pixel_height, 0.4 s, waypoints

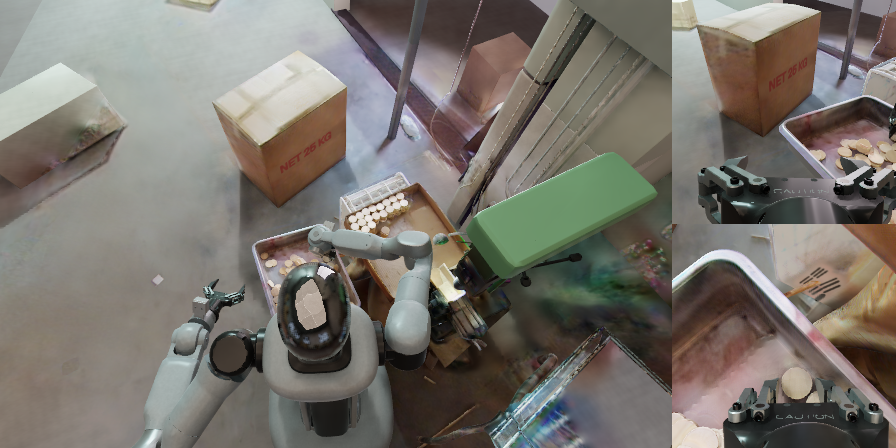R -50 1483 607, 5 99 14, 93 0 -36, 41. L -388 1260 424, 16 58 80, 98 0 -19, 101. Camera 2044, -1 89 46, 100 1 0

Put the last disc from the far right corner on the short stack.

R327258559500500500486
